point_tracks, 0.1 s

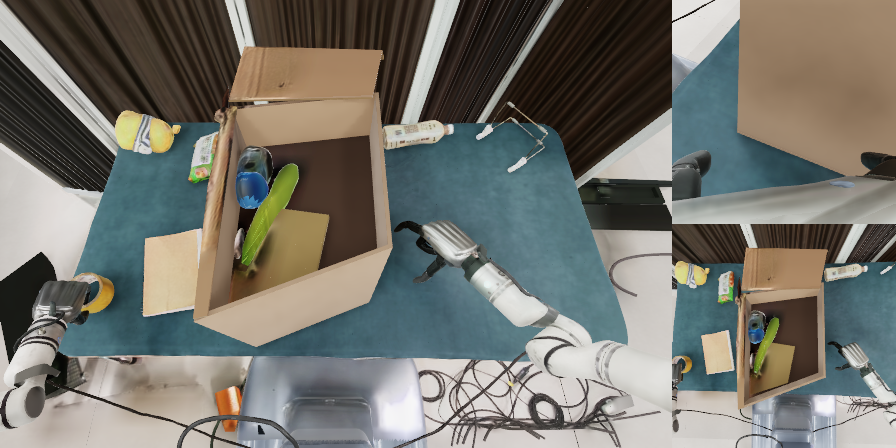R 159 69 732, -76 37 54, -31 -93 20, 105, tips -22 60 147, -26 155 145, -30 75 86, -44 80 72, -61 76 63. L -601 205 798, 0 43 90, -25 -88 41, 7, tips 4 96 117, 26 104 146, 27 75 91, 37 80 75, 56 79 69. Camera 854, 0 -42 -91
0: (460.0, 236.0, 0.667)
1: (418.2, 282.2, 0.720)
2: (398.0, 228.7, 0.744)
3: (-0.022, 0.060, 0.147)
4: (-0.026, 0.155, 0.145)
5: (-0.030, 0.075, 0.086)
6: (-0.044, 0.080, 0.072)
7: (-0.061, 0.076, 0.063)
10: (47.4, 297.9, 0.689)
11: (86.9, 303.7, 0.803)
12: (86.2, 314.6, 0.792)
13: (0.004, 0.096, 0.117)
14: (0.026, 0.104, 0.146)
15: (0.027, 0.075, 0.091)
16: (0.037, 0.080, 0.075)
17: (0.056, 0.079, 0.069)

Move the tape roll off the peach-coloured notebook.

10: (49.9, 299.2, 0.695)
11: (88.7, 306.4, 0.808)
12: (88.2, 314.5, 0.799)
